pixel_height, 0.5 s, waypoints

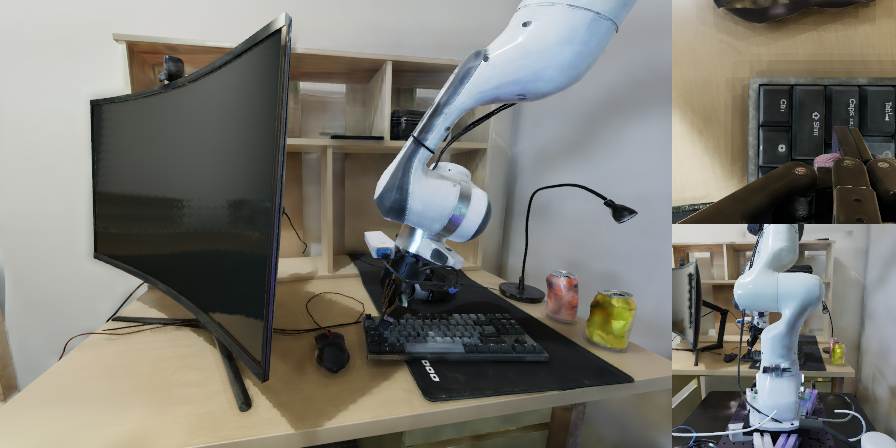R 105 309 527, -34 94 0, 1 1 100, 0. Camera 367, 0 18 98, 100 -1 0

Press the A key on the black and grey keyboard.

R385330042500500500499
